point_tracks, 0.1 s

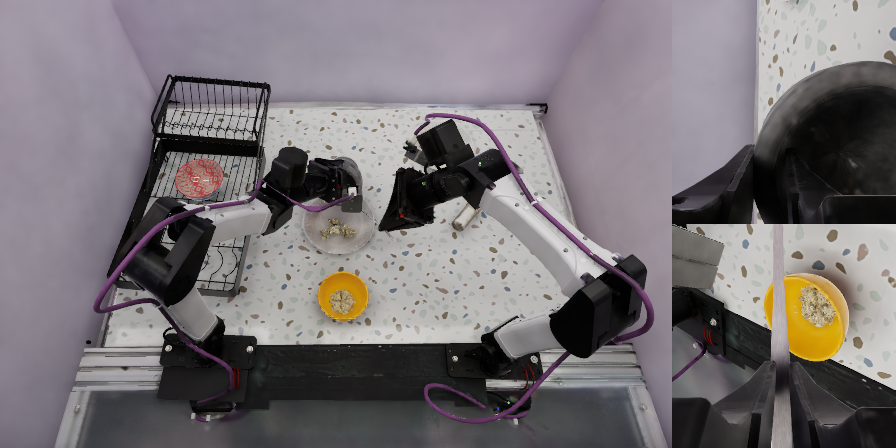R 97 0 838, -59 23 78, 80 25 54, 10. L 12 -130 972, 77 -32 55, 1 87 49, 17. Camera 942, 1 -49 -87
0: (431.2, 208.5, 0.745)
1: (379.2, 221.9, 0.830)
2: (390.5, 225.7, 0.846)
10: (298.5, 181.4, 0.906)
11: (341.4, 175.0, 0.981)
12: (341.3, 160.0, 0.963)

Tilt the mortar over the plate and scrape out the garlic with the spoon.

0: (432.7, 213.1, 0.749)
1: (383.5, 227.5, 0.837)
2: (391.0, 230.1, 0.848)
10: (299.3, 175.4, 0.894)
11: (343.9, 161.4, 0.956)
12: (343.3, 153.3, 0.945)
